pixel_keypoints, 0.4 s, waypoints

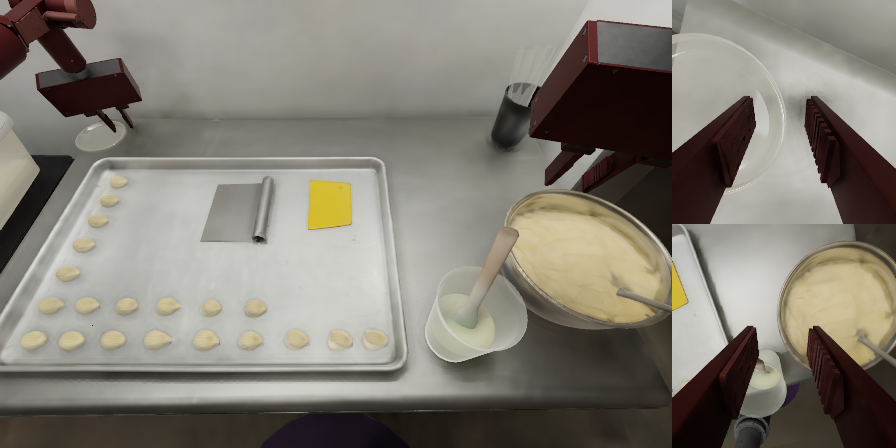R 266 -54 359, 7 37 93, 96 22 -15, 32. L -539 -251 801, -10 37 92, 92 -32 23, 32. Base. Head 0 54. Camera 534, 0 -58 -82

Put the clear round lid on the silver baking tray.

R830312501708422501762436499 L260300508297350506278357508 B500500500 E500500
